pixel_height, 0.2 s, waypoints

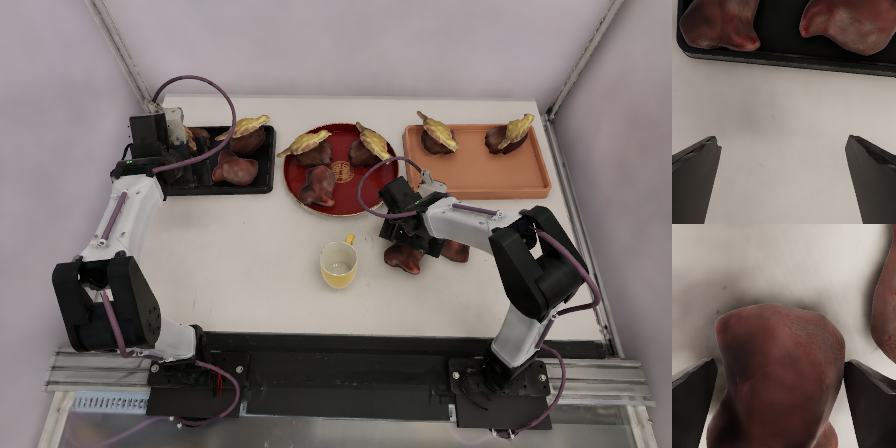R 172 917 477, 20 87 44, 92 -1 -40, 87. L -334 771 564, -9 73 68, 99 0 12, 85. Camera 939, -1 87 50, 100 1 0

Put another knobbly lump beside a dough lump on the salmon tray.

R411242019501498500496 L186176168500500500501
